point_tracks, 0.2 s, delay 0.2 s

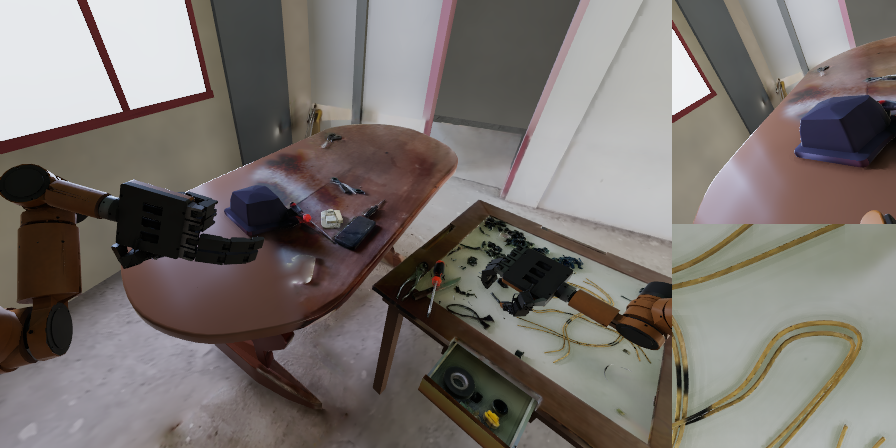R 517 221 914, 4 72 69, -1 69 -72, 66, tips -95 -71 152, -114 -138 154, -90 -157 152, -37 -90 41, -19 -109 35. L -313 17 693, 1 -9 100, 96 -29 -4, 151, tips -94 46 167, -183 208 115, -160 232 110, -37 91 42, -19 109 35. Base. Camera 739, 1 -80 -60
0: (515.2, 271.0, 0.831)
1: (495.1, 282.7, 0.945)
2: (506.1, 306.5, 0.883)
3: (-0.095, -0.071, 0.152)
4: (-0.114, -0.138, 0.154)
5: (-0.090, -0.157, 0.152)
6: (-0.037, -0.090, 0.041)
7: (-0.019, -0.109, 0.035)
10: (176.7, 237.9, 0.574)
11: (238.5, 220.5, 0.690)
12: (171.1, 241.5, 0.696)
13: (-0.094, 0.046, 0.167)
14: (-0.183, 0.208, 0.115)
15: (-0.160, 0.232, 0.110)
16: (-0.037, 0.091, 0.042)
17: (-0.019, 0.109, 0.035)
base: (0.000, 0.000, 0.000)

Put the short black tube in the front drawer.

0: (515.0, 271.6, 0.832)
1: (495.0, 283.3, 0.946)
2: (505.8, 306.8, 0.885)
6: (-0.038, -0.091, 0.042)
10: (176.7, 237.9, 0.574)
11: (238.4, 220.5, 0.690)
12: (171.1, 241.6, 0.696)
14: (-0.183, 0.207, 0.115)
